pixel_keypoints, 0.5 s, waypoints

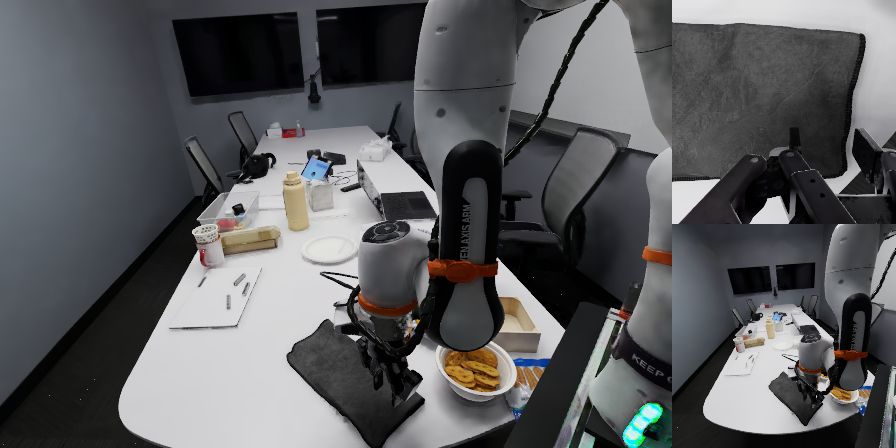R 98 318 618, 8 90 43, 63 29 -72, 44. Camera 624, -8 -90 -43

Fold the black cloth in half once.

R563714483550764485576800484
